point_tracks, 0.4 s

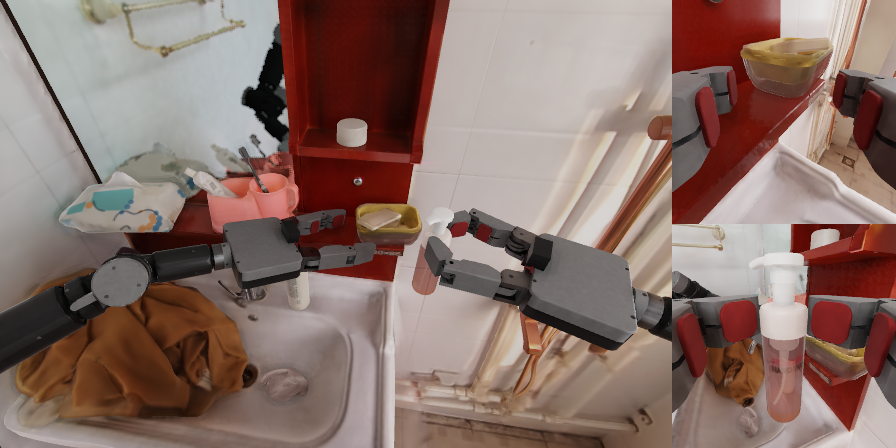R 152 15 522, -85 -34 40, 52 -52 68, 13. L 40 21 693, 88 -14 46, 45 59 -67, 106. Base. Camera 475, 0 -78 -63
0: (507.8, 261.1, 0.474)
1: (426.0, 238.5, 0.511)
2: (432.6, 227.6, 0.534)
10: (303.6, 242.5, 0.637)
11: (369.7, 252.4, 0.651)
12: (341.3, 216.7, 0.735)
base: (0.000, 0.000, 0.000)

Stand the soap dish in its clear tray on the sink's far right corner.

0: (507.8, 261.2, 0.474)
1: (427.2, 236.4, 0.515)
2: (431.4, 229.6, 0.529)
10: (308.7, 239.8, 0.643)
11: (374.2, 249.6, 0.656)
12: (345.6, 214.7, 0.741)
base: (0.000, 0.000, 0.001)
